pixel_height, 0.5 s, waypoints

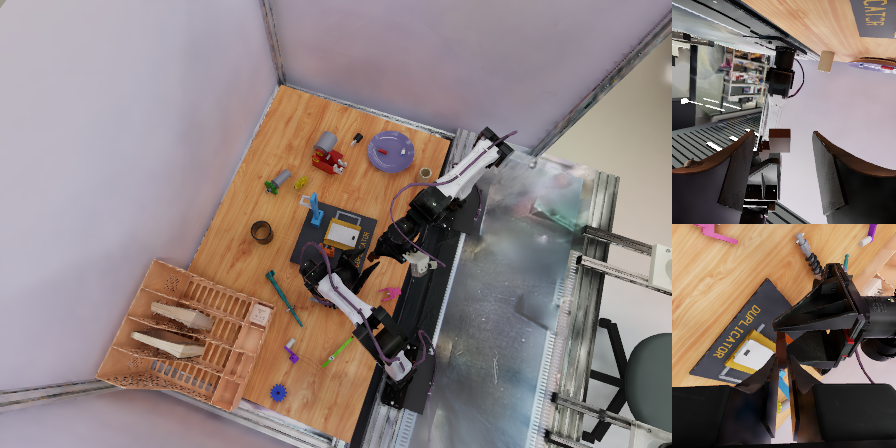R 133 1165 277, -33 82 -47, -70 -55 -46, 10. L 102 1204 266, 70 56 45, -63 19 75, 54. Camera 1349, 0 95 30, 100 0 0

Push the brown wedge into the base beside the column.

R380252185500501500490 L369259146501500500458
